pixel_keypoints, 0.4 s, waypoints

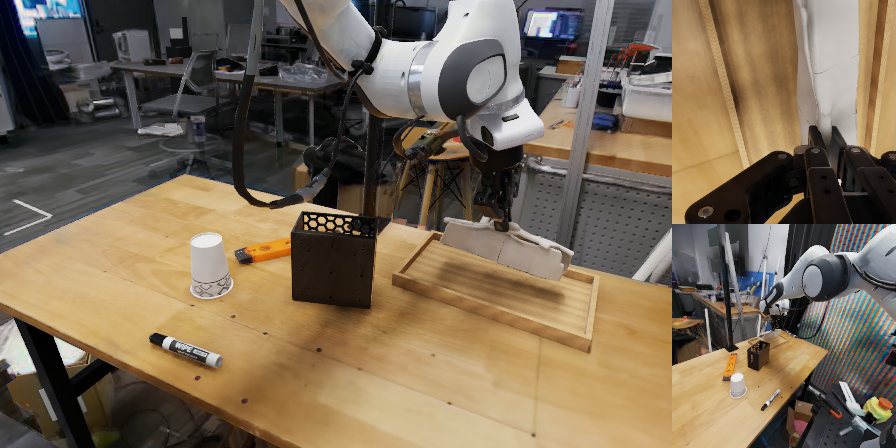R 271 -3 722, 27 82 51, 60 -56 57, 9. Camera 466, 2 -89 -46

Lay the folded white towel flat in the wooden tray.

R656457535660553536665542528
